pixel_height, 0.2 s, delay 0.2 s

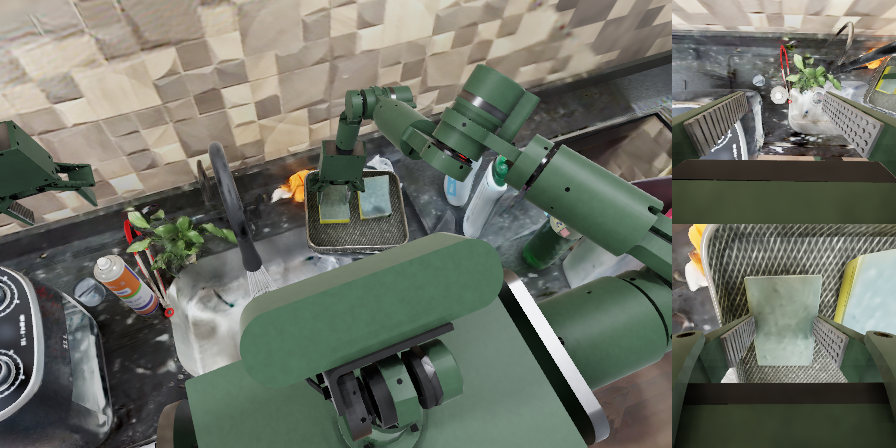R -7 958 616, -11 99 3, 99 11 7, 64. L -433 616 379, -7 98 19, 93 0 36, 85. Base. Camera 1031, 0 87 50, 100 0 0

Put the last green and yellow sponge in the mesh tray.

R334200072499500499516 L064210415 B500500500
